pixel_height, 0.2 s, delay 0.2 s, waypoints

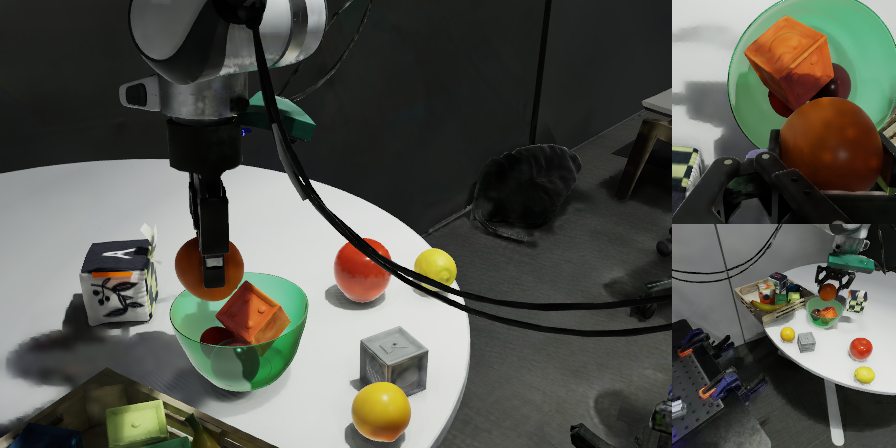R -133 444 776, 0 99 -15, 24 -14 -96, 68. Camera 576, 0 45 89, 100 0 0

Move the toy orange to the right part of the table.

R218260143502502501460
